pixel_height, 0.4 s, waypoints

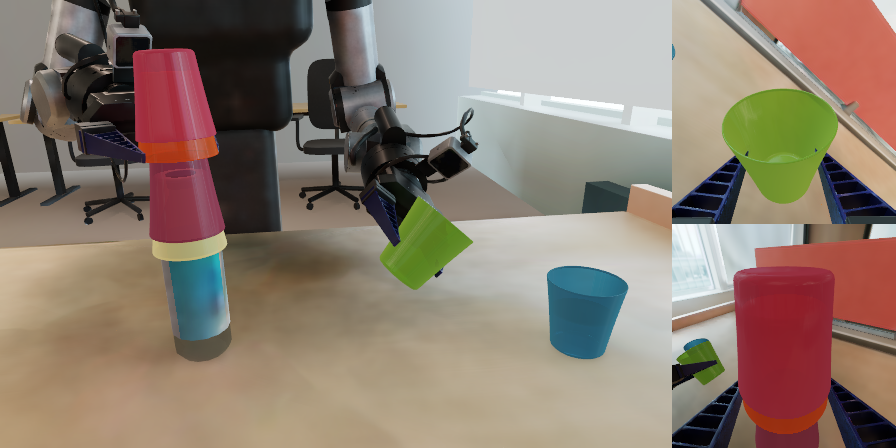R -164 74 484, 68 13 -72, -73 0 -68, 77. L 86 201 493, 7 20 -98, -73 -65 -19, 66. Camera 311, -1 31 95, 100 3 0

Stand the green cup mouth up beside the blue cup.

R181172213501500501473 L417275084503507464484
